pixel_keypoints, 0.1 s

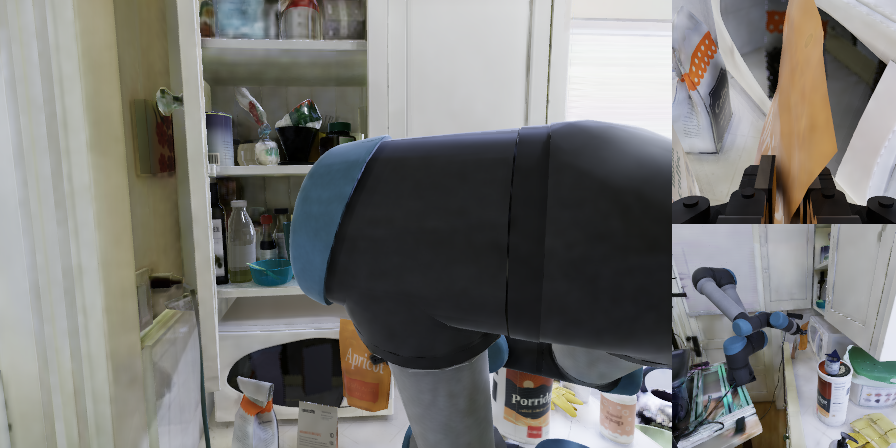R 95 282 739, -73 47 49, 51 -10 86, 10. Camera 609, -1 -99 -11

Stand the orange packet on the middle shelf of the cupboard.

R571589452526620491532617475
